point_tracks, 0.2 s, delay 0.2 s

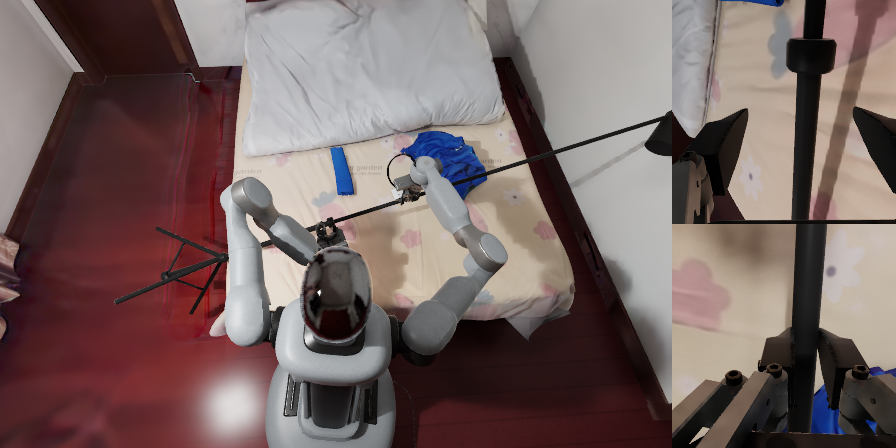R 292 -105 1502, -3 26 97, -30 -92 24, 17. L -47 22 1448, -4 -39 92, 35 86 38, 70. Camera 1457, 1 -48 -88
0: (411.9, 189.0, 1.386)
1: (406.8, 203.0, 1.497)
2: (403.7, 195.1, 1.506)
10: (324.6, 242.3, 1.338)
11: (328.3, 238.8, 1.465)
12: (320.4, 219.8, 1.431)

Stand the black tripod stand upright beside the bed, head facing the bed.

0: (412.2, 185.0, 1.368)
1: (406.8, 196.9, 1.482)
2: (405.2, 192.6, 1.487)
10: (324.6, 242.2, 1.338)
11: (328.3, 238.7, 1.465)
12: (320.4, 219.9, 1.431)
